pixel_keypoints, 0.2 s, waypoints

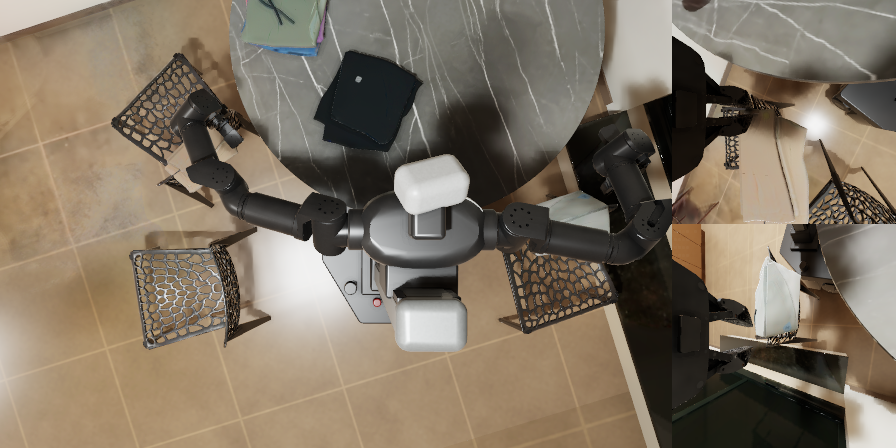R 879 -109 1866, 23 33 92, 91 -40 -9, 37. L -385 -351 1992, -2 -6 100, -76 65 3, 10. Camera 2004, -2 2 -100

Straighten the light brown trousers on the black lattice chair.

R784426500767455500786442500 L381340499384349499389343499
